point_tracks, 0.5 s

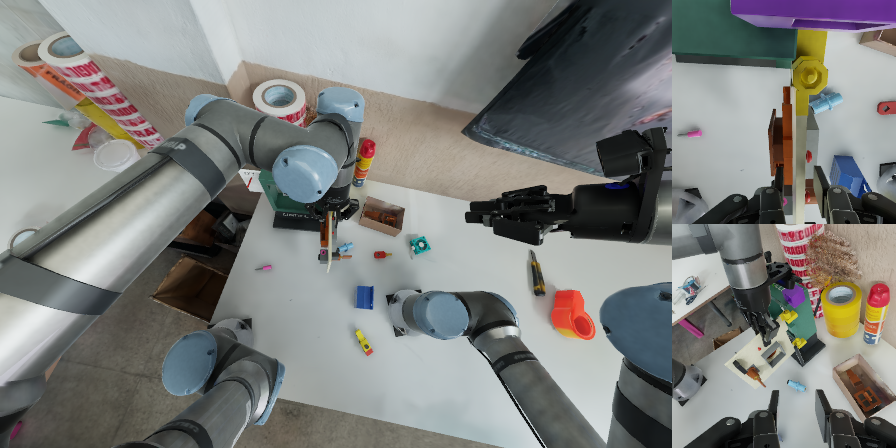R 254 -22 365, -69 -4 73, 63 -54 56, 33. L -15 -2 559, -7 60 80, 100 3 7, 29. Camera 762, 7 -38 -92
0: (578.3, 212.0, 0.278)
1: (471.7, 219.7, 0.350)
2: (478.6, 204.8, 0.380)
10: (333.3, 192.1, 0.463)
11: (339.2, 223.4, 0.561)
12: (321.9, 222.9, 0.558)

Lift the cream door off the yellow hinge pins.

0: (578.2, 212.2, 0.278)
1: (471.6, 219.9, 0.350)
2: (478.6, 204.7, 0.380)
10: (332.8, 194.5, 0.468)
11: (338.9, 225.2, 0.566)
12: (321.5, 224.7, 0.562)
